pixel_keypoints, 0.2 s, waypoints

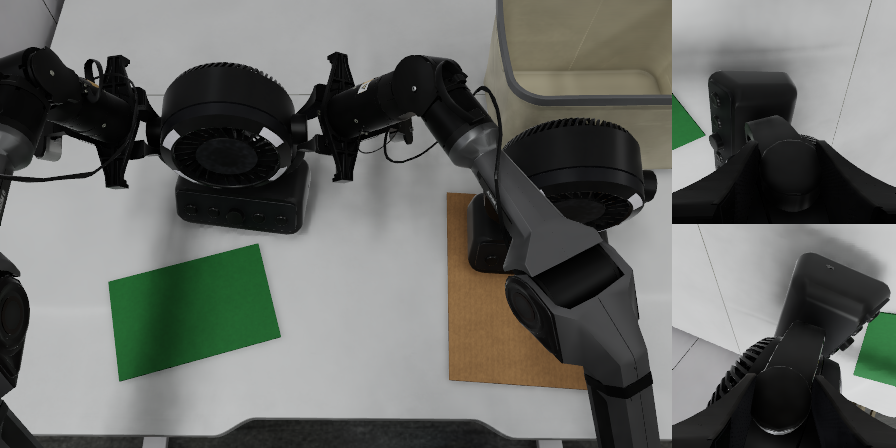R -38 -127 803, -63 11 77, 4 99 -11, 39. L -255 -121 800, 26 9 96, -2 -100 10, 39. Camera 854, -2 -45 -89

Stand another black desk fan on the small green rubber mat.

R522339488462357485465399487 L244369473302378477303422479
